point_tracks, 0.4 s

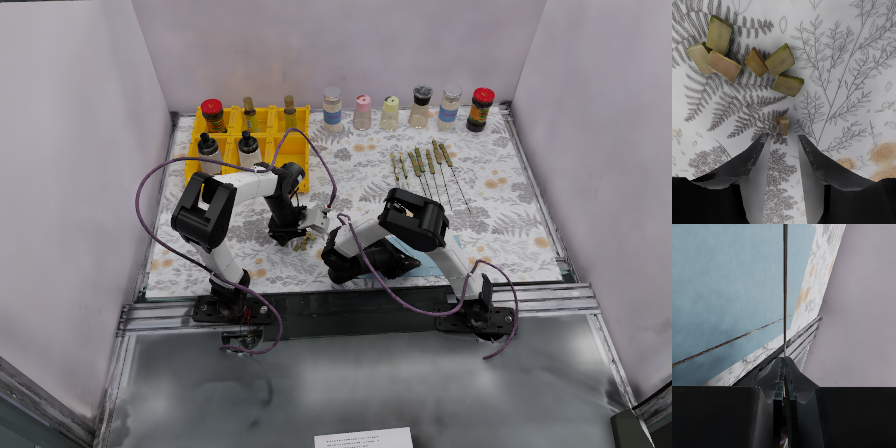R 205 98 1320, 75 -13 64, 35 -75 -57, 1. L -137 41 1377, 26 63 74, -16 78 -61, 22. Camera 1155, 0 -61 -79
0: (382.7, 270.4, 1.243)
1: (412.9, 264.4, 1.326)
2: (416.4, 258.7, 1.314)
10: (270.3, 210.5, 1.288)
11: (284.0, 245.2, 1.364)
12: (287.5, 232.9, 1.389)

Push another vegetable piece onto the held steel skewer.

0: (382.7, 270.3, 1.243)
1: (413.0, 264.2, 1.325)
2: (416.4, 258.8, 1.314)
10: (271.1, 214.0, 1.301)
11: (284.6, 248.1, 1.377)
12: (288.2, 235.6, 1.403)
